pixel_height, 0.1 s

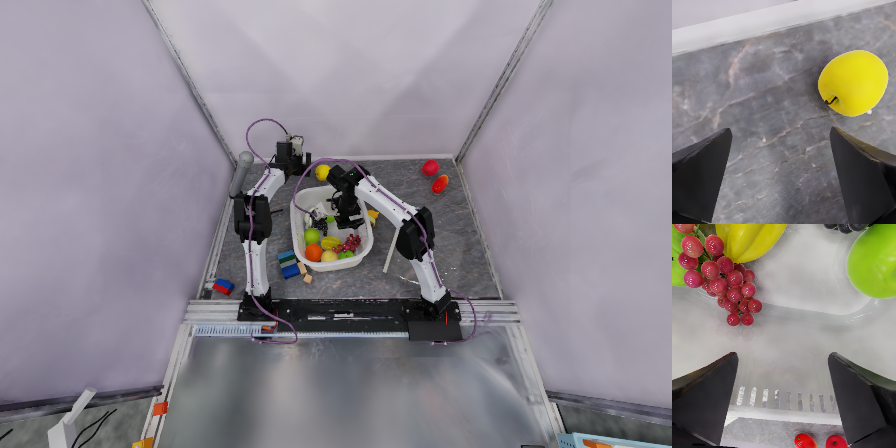R 27 821 486, -20 98 -7, -37 -1 93, 81. L -191 844 773, 20 60 77, 97 -1 -24, 84. Camera 957, -3 87 49, 100 3 0

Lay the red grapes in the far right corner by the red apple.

R351228118486487493500 L300168113500500500501
